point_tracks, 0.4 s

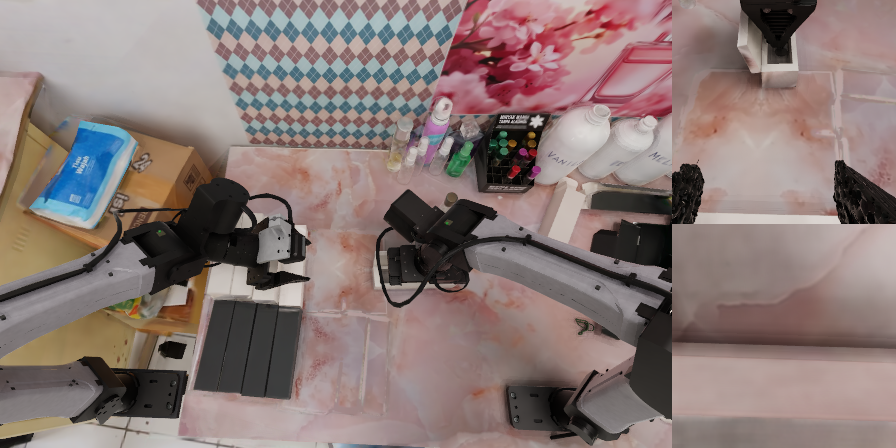R 166 99 699, 1 36 93, 100 -2 -1, 94. L -59 65 626, 81 22 55, 0 93 -38, 65. Camera 728, -1 -37 -93
0: (434.8, 257.3, 0.588)
1: (391.1, 274.6, 0.700)
2: (448.6, 273.4, 0.699)
10: (238.2, 247.8, 0.560)
11: (302.1, 284.2, 0.610)
12: (303.8, 237.7, 0.643)

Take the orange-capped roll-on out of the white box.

0: (433.5, 259.2, 0.591)
1: (390.2, 275.9, 0.704)
2: (447.5, 274.9, 0.703)
10: (238.2, 248.0, 0.561)
11: (302.2, 284.5, 0.610)
12: (303.8, 237.8, 0.643)
